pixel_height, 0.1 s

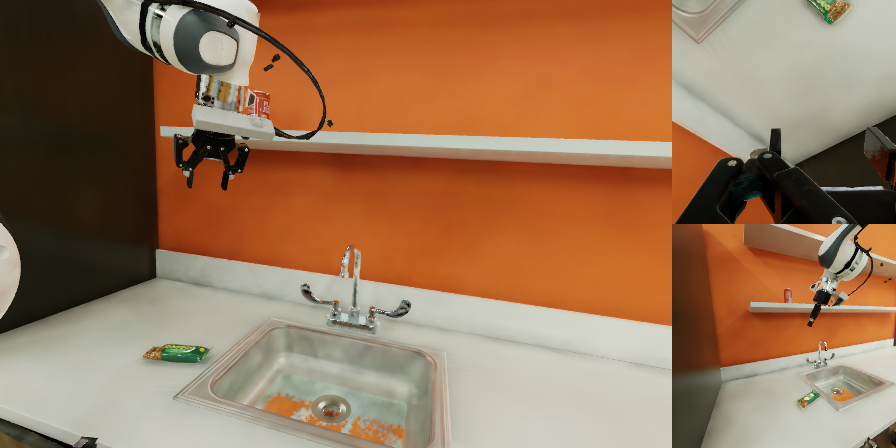R -267 46 691, -25 92 31, -82 -3 -57, 65. Camera 424, 1 16 99, 100 -6 0

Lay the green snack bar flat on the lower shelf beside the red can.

R199228288499460494501
